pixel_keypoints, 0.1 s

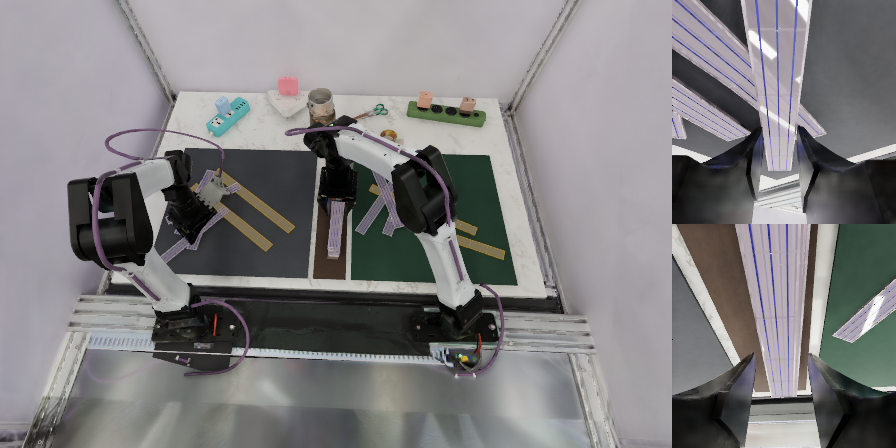R 3 -35 949, 2 50 86, 100 7 -6, 44. L -393 31 959, 1 51 86, 73 58 -35, 27. Camera 866, -1 -49 -87

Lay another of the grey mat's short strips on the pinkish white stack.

R504421465490463469518465470 L333473476356517481348504478
